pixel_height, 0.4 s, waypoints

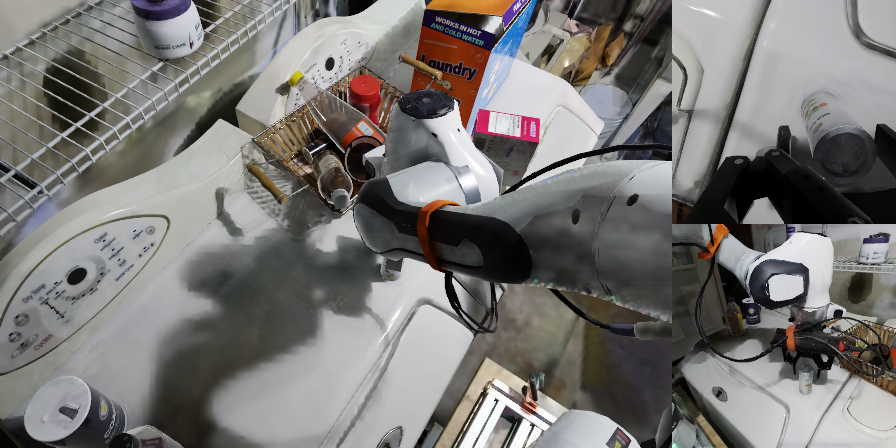R 117 718 437, 1 100 0, -25 0 -97, 61. Camera 790, 1 82 57, 100 -1 0

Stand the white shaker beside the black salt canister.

R396253072500501501441
